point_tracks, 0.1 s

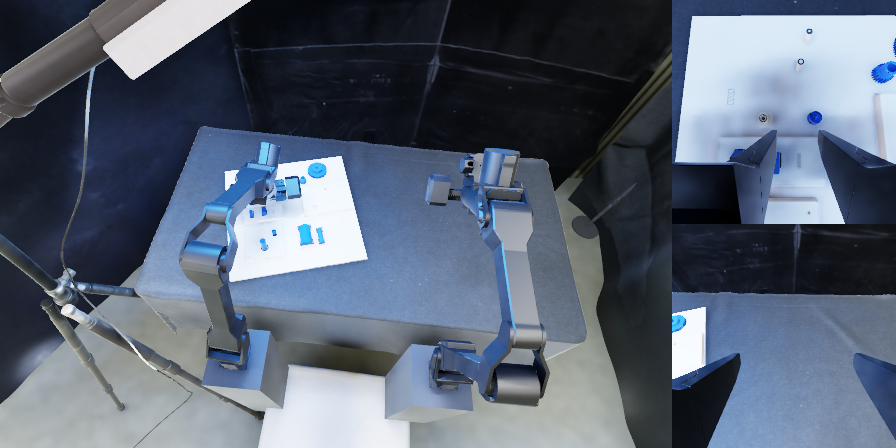R 286 -86 834, 4 -33 94, 100 8 -1, 86. L -196 -84 1070, -10 4 99, 98 -15 11, 31. Camera 952, 2 -51 -86
0: (480.8, 199.9, 0.720)
1: (439.5, 183.8, 0.834)
2: (486.7, 187.7, 0.833)
10: (264.6, 189.5, 0.951)
11: (277.0, 193.6, 1.073)
12: (259.3, 196.0, 1.067)

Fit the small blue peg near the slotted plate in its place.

0: (480.7, 199.9, 0.720)
1: (439.5, 183.8, 0.834)
2: (486.7, 187.7, 0.833)
10: (270.3, 177.3, 0.979)
11: (283.1, 190.2, 1.098)
12: (265.7, 192.6, 1.093)
